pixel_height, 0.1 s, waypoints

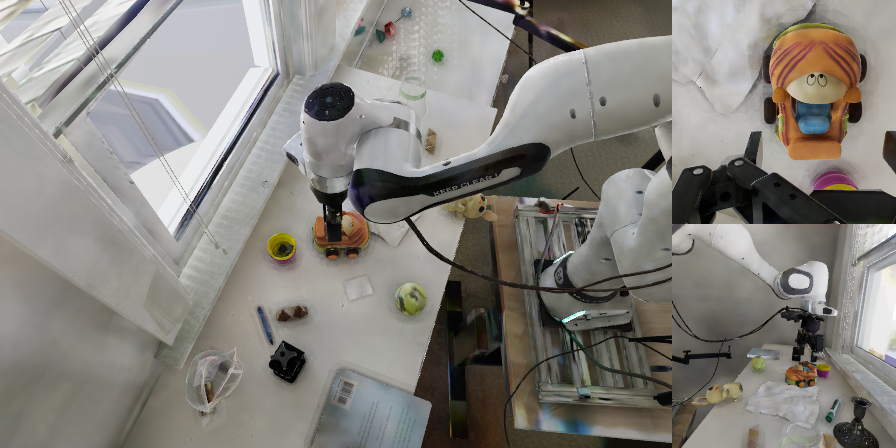R -8 820 430, 0 100 0, 6 0 -100, 87. Camera 915, 0 89 45, 100 0 0

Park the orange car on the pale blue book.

R332228052500502500501
